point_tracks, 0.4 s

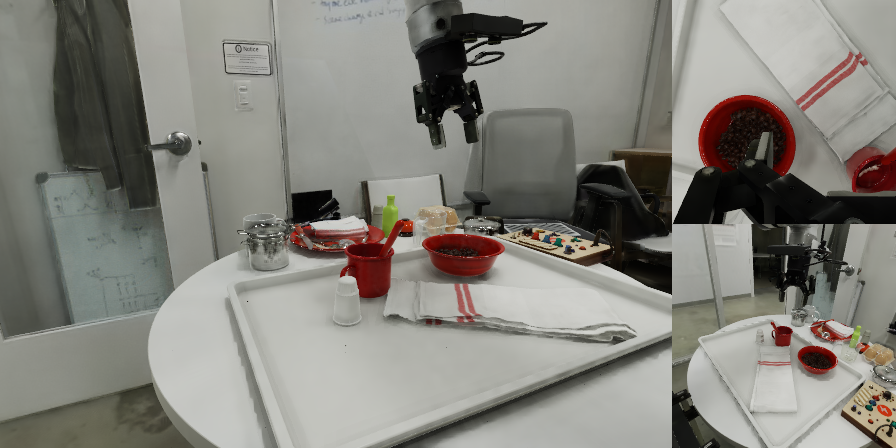R 201 -129 621, 21 97 9, -79 23 -57, 84. Camera 311, -3 -97 -26
0: (443.3, 73.2, 0.610)
1: (475.1, 142.9, 0.650)
2: (437.0, 149.8, 0.592)

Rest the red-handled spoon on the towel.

0: (379.1, 115.1, 0.624)
1: (413.9, 182.9, 0.654)
2: (366.4, 189.7, 0.601)
